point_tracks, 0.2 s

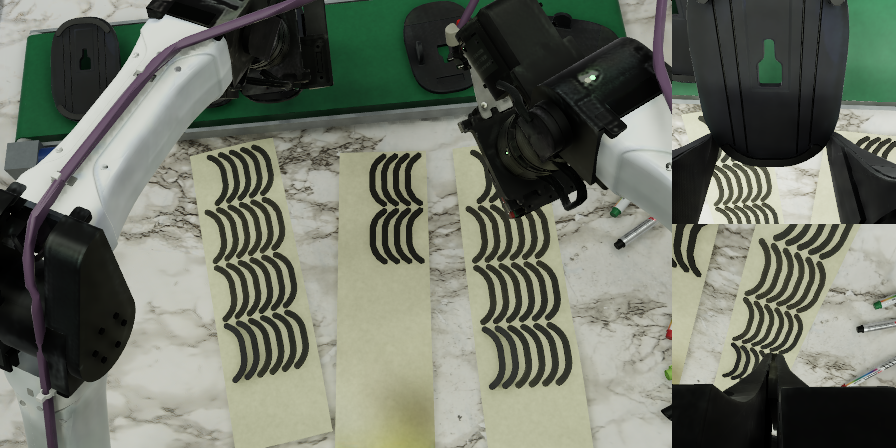R 173 -26 767, -4 8 100, 91 -40 7, 0. L -69 -156 869, 2 -16 99, 99 -11 -4, 80. Camera 852, -9 -38 -92
0: (557.1, 179.7, 0.648)
1: (508.6, 201.3, 0.766)
2: (527.5, 192.9, 0.768)
10: (259.1, 76.0, 0.750)
11: (317.9, 73.6, 0.867)
12: (225.9, 84.1, 0.870)

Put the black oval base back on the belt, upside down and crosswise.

0: (557.1, 180.0, 0.648)
1: (508.7, 201.6, 0.766)
2: (527.6, 193.3, 0.768)
10: (279.0, 53.8, 0.772)
11: (337.1, 49.8, 0.884)
12: (255.9, 50.4, 0.892)
